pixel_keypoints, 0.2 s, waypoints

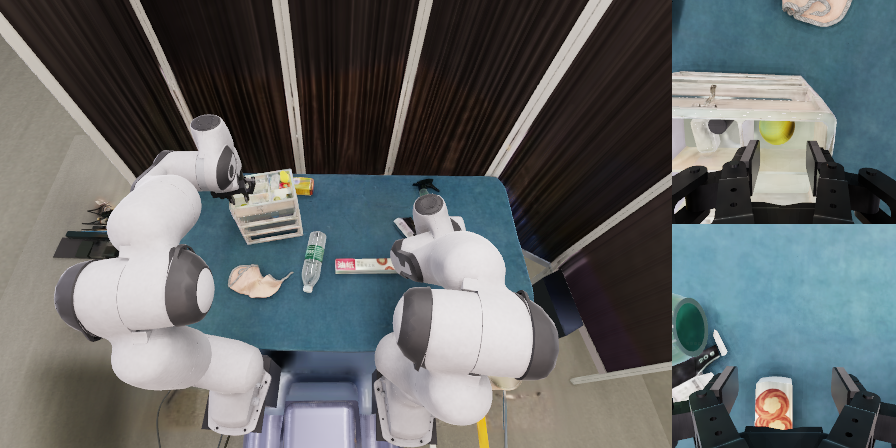R 320 100 1143, 29 45 84, 2 88 -48, 64. L -306 -81 1123, 0 48 88, -98 18 -10, 33. Camera 1187, 0 -48 -87

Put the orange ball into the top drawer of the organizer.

R597523500 L393417474394457474413449478
